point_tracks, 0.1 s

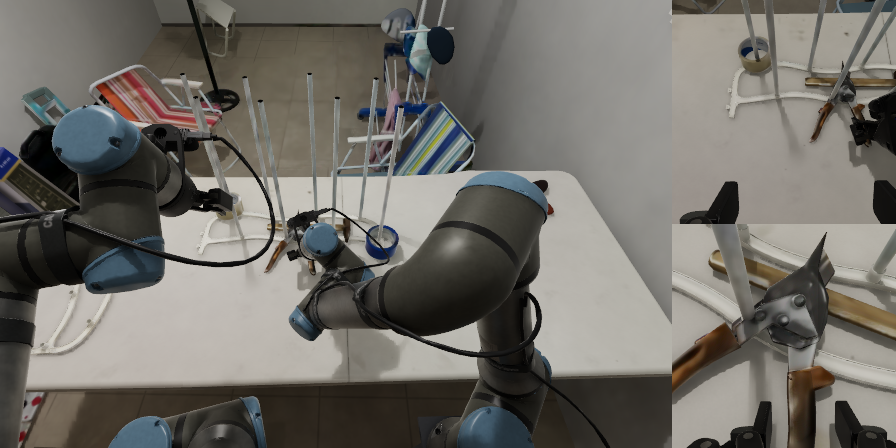R -86 80 1060, -17 14 98, 91 -35 21, 46. L -261 -25 660, -2 19 98, 100 -2 2, 88. Camera 927, 1 -62 -78
0: (312.1, 247.3, 0.943)
1: (298.2, 253.9, 1.053)
2: (318.0, 246.1, 1.067)
10: (172.2, 193.8, 0.542)
11: (228.5, 210.6, 0.661)
12: (172.2, 211.5, 0.659)

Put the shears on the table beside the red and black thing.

0: (311.7, 249.5, 0.962)
1: (298.7, 255.3, 1.073)
2: (317.0, 248.0, 1.085)
